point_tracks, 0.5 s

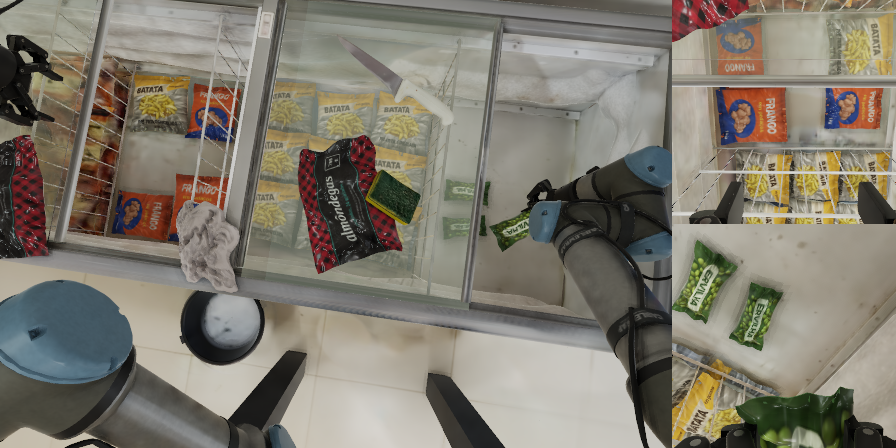R 479 -11 978, -21 29 93, 45 87 -17, 49. L -541 -239 768, 10 11 99, 14 -99 10, 77. Camera 1343, -6 -10 -99
0: (569.8, 202.6, 0.866)
1: (525.0, 207.2, 0.984)
2: (540.3, 232.1, 0.971)
10: (-6.0, 67.7, 0.649)
11: (58.3, 74.8, 0.773)
12: (48.0, 123.2, 0.763)

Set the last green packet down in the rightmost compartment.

0: (538.3, 222.7, 1.006)
1: (502.9, 234.7, 1.114)
2: (508.7, 244.0, 1.108)
10: (-18.9, 70.6, 0.698)
11: (41.5, 76.3, 0.822)
12: (32.0, 121.6, 0.813)
